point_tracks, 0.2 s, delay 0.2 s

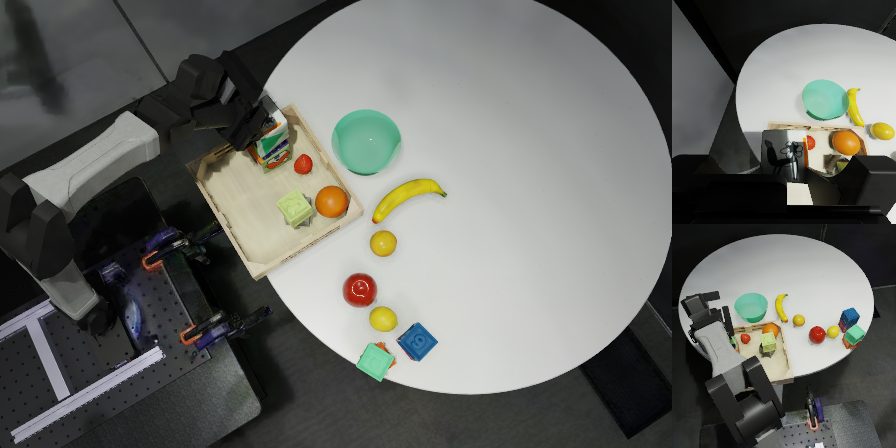R -174 -200 1019, 57 -22 79, 58 79 -20, 64. Camera 1123, -1 -24 -97
0: (202.3, 128.5, 0.924)
1: (237.5, 108.4, 1.027)
2: (260.7, 139.8, 1.010)

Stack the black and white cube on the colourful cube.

0: (203.2, 129.5, 0.929)
1: (239.1, 112.0, 1.032)
2: (259.3, 139.6, 1.017)
